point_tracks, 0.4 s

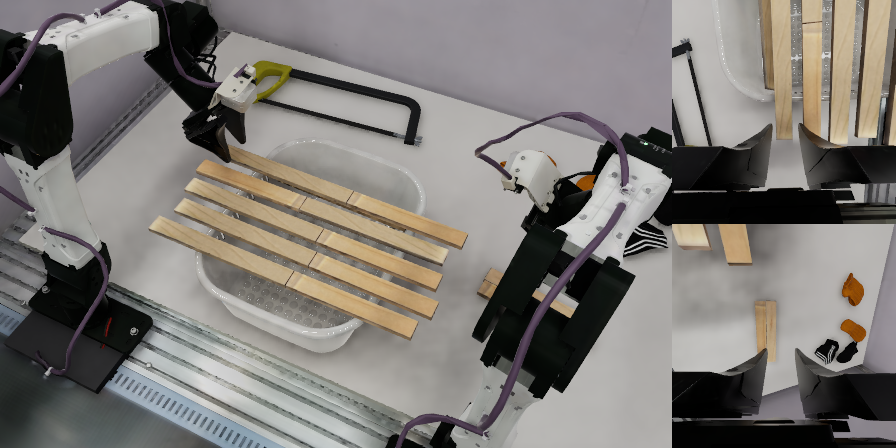R 316 23 926, -31 16 94, 51 -80 31, 38. L -169 -133 1060, 62 66 41, -46 74 -50, 41. Camera 904, 0 -63 -78
0: (613.5, 227.2, 0.813)
1: (545.7, 256.4, 0.917)
2: (562.0, 223.8, 0.935)
10: (182.2, 90.0, 1.011)
11: (224.6, 156.6, 1.045)
12: (244.2, 131.8, 1.076)

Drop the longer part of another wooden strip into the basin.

0: (520.7, 188.2, 0.830)
1: (458.5, 230.5, 0.919)
2: (473.3, 201.5, 0.947)
10: (182.9, 90.0, 1.012)
11: (225.1, 156.6, 1.047)
12: (244.6, 131.9, 1.077)
